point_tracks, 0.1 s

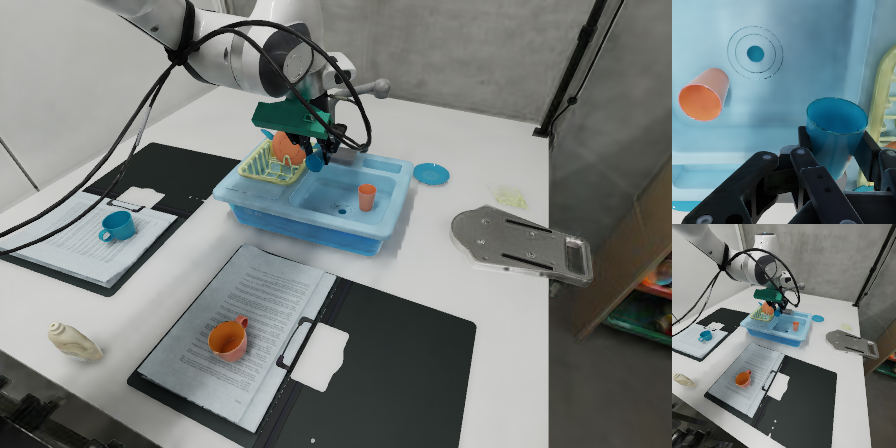R -38 -144 750, 9 57 81, -93 -25 28, 37. Camera 559, 0 -73 -69
0: (309.7, 109.6, 0.652)
1: (330.7, 159.2, 0.742)
2: (306.2, 154.0, 0.758)

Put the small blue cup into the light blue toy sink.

0: (325.1, 112.1, 0.658)
1: (334.7, 159.5, 0.753)
2: (326.0, 157.6, 0.758)
